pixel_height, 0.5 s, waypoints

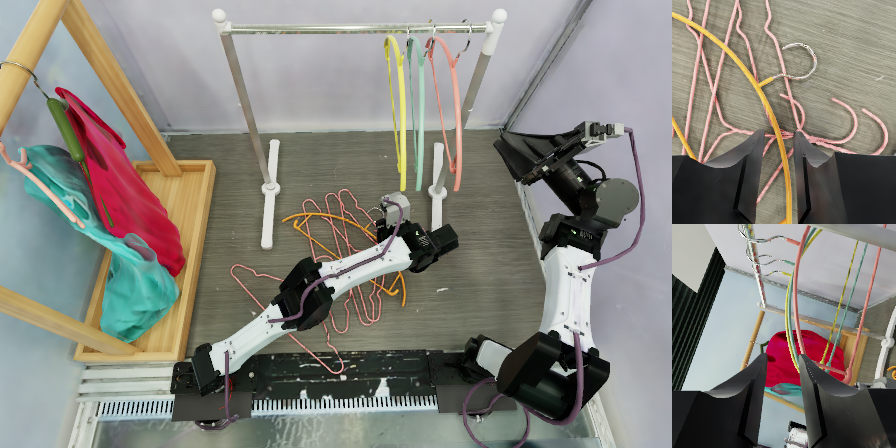R 305 510 431, -59 -22 78, 6 95 31, 31. L 135 870 414, -28 58 76, 94 0 35, 27. Camera 947, 1 89 46, 100 -1 0

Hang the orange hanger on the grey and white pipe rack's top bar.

R506140436500500500501 L383242036499500500499
